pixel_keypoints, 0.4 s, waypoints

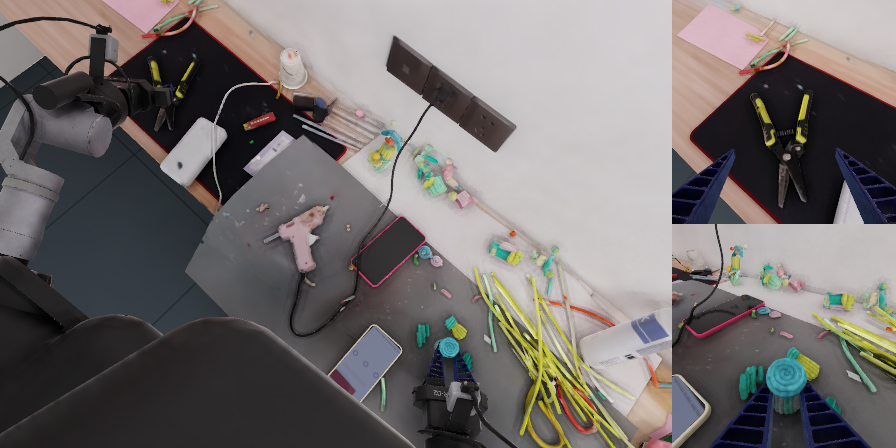R 204 227 779, 10 -79 60, 99 11 -3, 25. L -398 -293 888, 8 -55 83, 99 10 -3, 103. Camera 847, 0 -31 -95

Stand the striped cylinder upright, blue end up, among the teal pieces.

R614789501605684501616685502 L280317499340295499280286500
